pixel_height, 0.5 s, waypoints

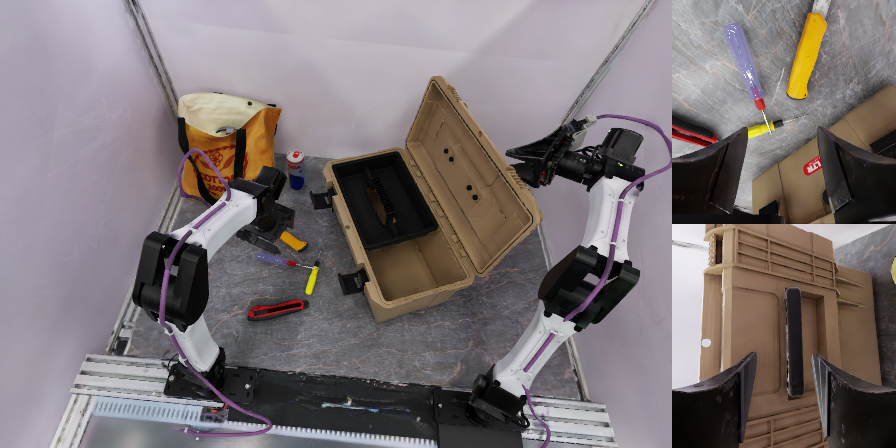R 420 622 591, -74 20 65, 32 95 7, 55. L -121 842 507, -2 97 26, 40 -23 89, 67. Camera 953, 2 84 55, 100 -3 0

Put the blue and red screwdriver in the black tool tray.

R513159331500500500499 L272247087492474559501
